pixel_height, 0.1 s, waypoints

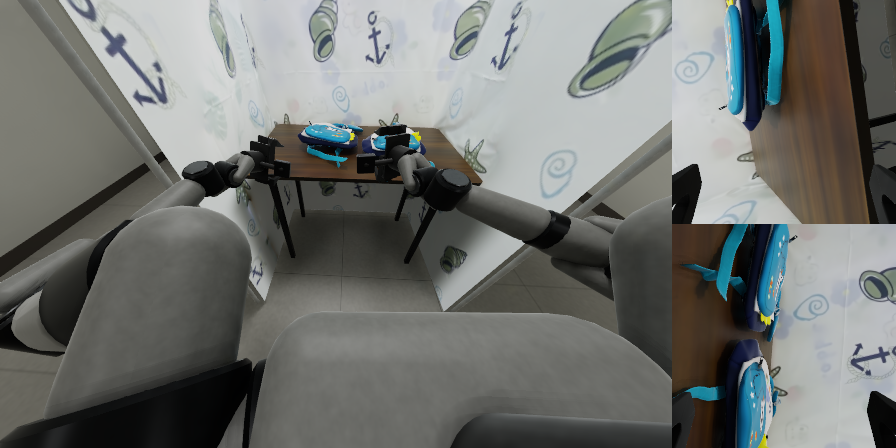R 119 241 523, -37 20 91, -7 -98 19, 89. L -185 306 579, 42 40 82, -19 92 -36, 89. Base. Camera 426, 0 72 69, 100 0 0

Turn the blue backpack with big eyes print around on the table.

R377150184499500500500 L279161120500500500500 B514500496
